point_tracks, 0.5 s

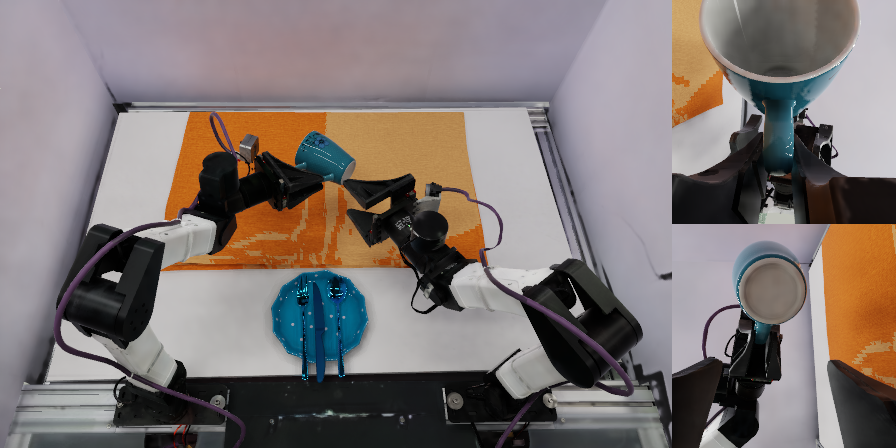R 34 -48 916, -53 -68 50, 8 55 83, 84. L -40 -84 926, 82 -39 42, 11 -61 -79, 15. Camera 964, 1 -51 -86
0: (391.0, 243.2, 0.855)
1: (352.6, 181.6, 0.872)
2: (355.5, 214.2, 0.959)
10: (259.5, 203.4, 0.876)
11: (315.7, 174.0, 0.912)
12: (314.3, 186.2, 0.940)

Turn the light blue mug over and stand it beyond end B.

0: (390.6, 244.4, 0.861)
1: (352.9, 182.8, 0.878)
2: (355.9, 215.5, 0.965)
10: (257.7, 209.0, 0.883)
11: (314.6, 184.2, 0.923)
12: (314.2, 191.8, 0.938)
